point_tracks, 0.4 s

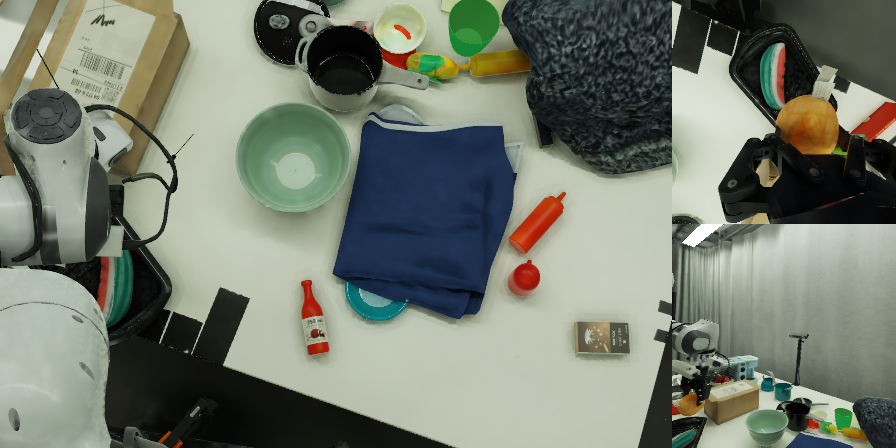R -361 -11 1221, -20 29 94, -98 -4 -20, 74. Camera 1322, 0 -22 -98
0: (65.4, 187.0, 1.109)
1: (108.4, 217.2, 1.230)
2: (37.0, 214.5, 1.212)

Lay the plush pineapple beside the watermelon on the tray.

0: (63.7, 209.2, 1.149)
1: (85.1, 230.2, 1.269)
2: (45.6, 232.9, 1.253)
